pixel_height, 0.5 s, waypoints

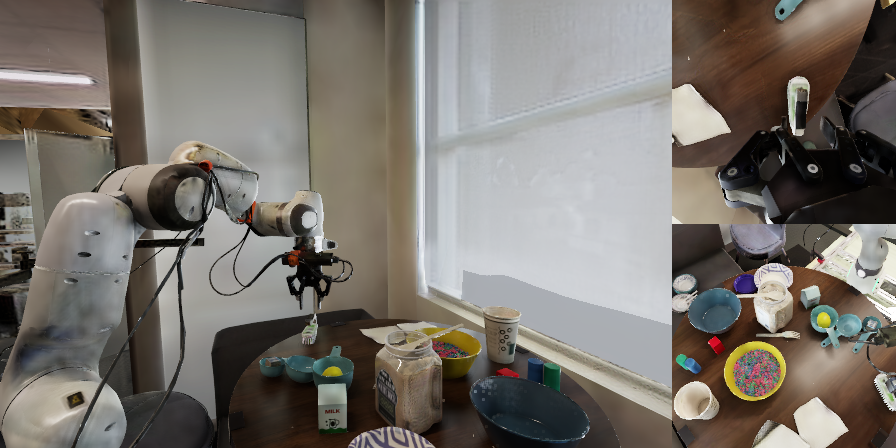R -85 319 975, 0 100 0, -99 0 13, 51. Camera 416, 0 7 100, 100 2 0

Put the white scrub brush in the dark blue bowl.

R311320054500499500499
